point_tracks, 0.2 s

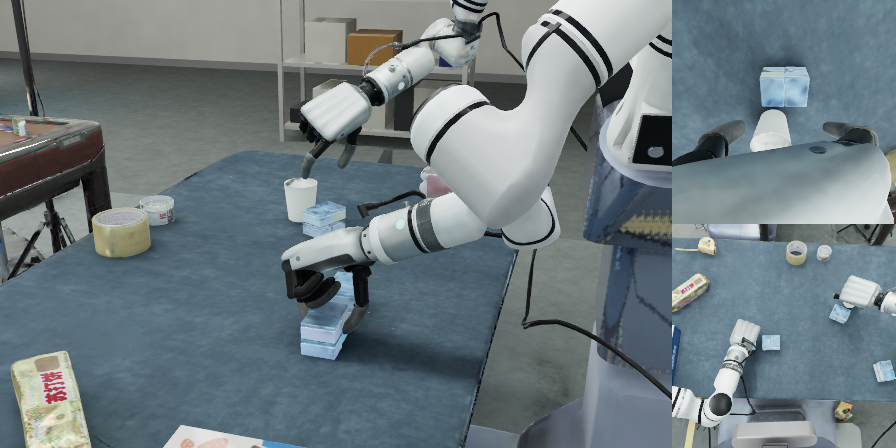R -19 -98 1226, -19 84 51, -69 26 -68, 77, tips -2 82 137, -10 147 144, -16 84 81, -32 81 71, -50 77 73. L -10 125 917, 9 86 50, -85 -19 49, 46, tips 10 94 123, 29 133 142, 29 87 84, 40 81 67, 53 86 53. Camera 474, 0 -93 -36
0: (337.8, 102.6, 1.164)
1: (343.8, 161.5, 1.258)
2: (304.5, 173.3, 1.193)
3: (-0.002, 0.082, 0.137)
4: (-0.010, 0.147, 0.144)
5: (-0.016, 0.084, 0.081)
6: (-0.032, 0.081, 0.071)
7: (-0.050, 0.077, 0.073)
10: (318.6, 242.1, 0.857)
11: (306.9, 314.4, 0.934)
12: (350.6, 327.9, 0.901)
13: (0.010, 0.094, 0.123)
14: (0.029, 0.133, 0.142)
15: (0.029, 0.087, 0.084)
16: (0.040, 0.081, 0.067)
17: (0.053, 0.086, 0.053)

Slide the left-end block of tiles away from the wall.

0: (337.7, 102.4, 1.164)
1: (345.1, 160.9, 1.261)
2: (302.9, 173.5, 1.190)
3: (-0.002, 0.083, 0.137)
4: (-0.010, 0.146, 0.144)
10: (315.1, 247.1, 0.843)
11: (306.2, 321.3, 0.917)
12: (345.2, 333.5, 0.889)
13: (0.010, 0.093, 0.123)
